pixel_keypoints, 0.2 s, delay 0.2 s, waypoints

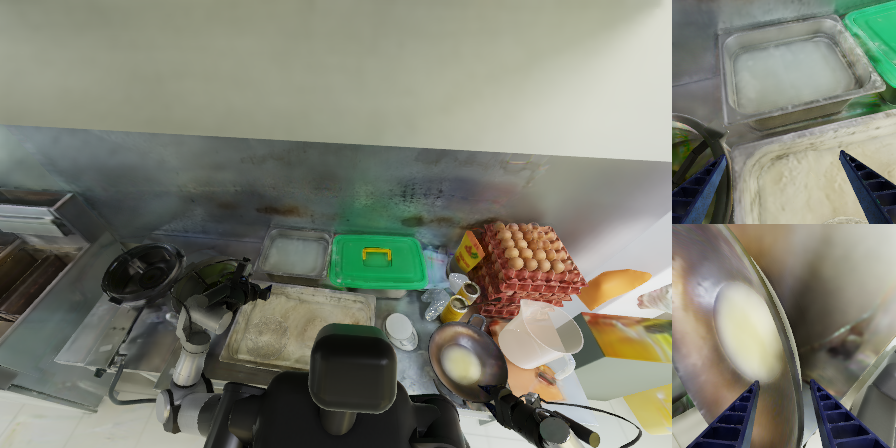R 507 585 936, -16 10 98, 20 98 -7, 46. L -292 216 1017, 25 -16 95, 94 26 -21, 103. Camera 1144, 0 -68 -73

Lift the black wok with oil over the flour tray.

R672781504644746502646755505
